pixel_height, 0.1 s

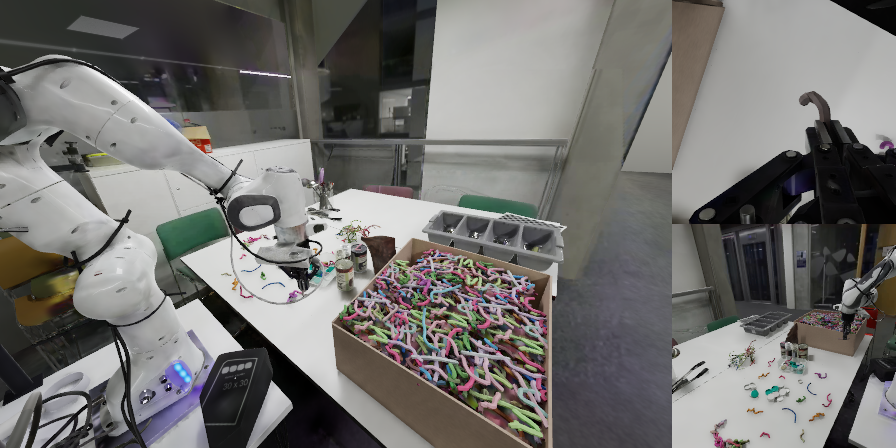R -124 440 548, 3 100 3, -97 2 25, 5. Camera 641, -3 41 91, 100 7 0

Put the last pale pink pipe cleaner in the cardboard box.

R327285237496499503495
